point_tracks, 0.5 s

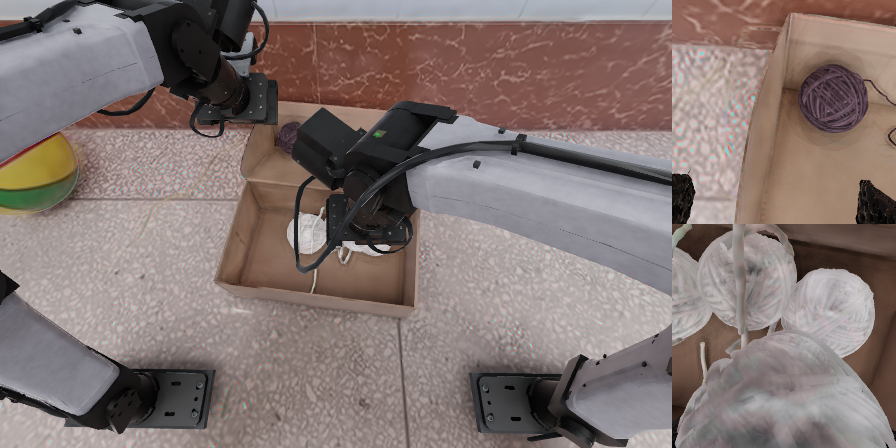R 40 16 494, -2 29 96, 100 -1 2, 64. L -150 -189 525, 1 -7 100, 100 1 -1, 76. Camera 588, -1 -42 -91
0: (370.2, 208.6, 0.379)
1: (335.0, 234.0, 0.493)
2: (386.7, 233.5, 0.495)
10: (222.0, 87.9, 0.406)
11: (276.9, 114.1, 0.525)
12: (221.0, 113.6, 0.526)

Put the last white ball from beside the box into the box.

0: (354.6, 241.7, 0.420)
1: (329.3, 266.0, 0.531)
2: (375.1, 266.4, 0.529)
10: (222.0, 87.9, 0.406)
11: (277.2, 114.1, 0.525)
12: (220.7, 113.6, 0.526)
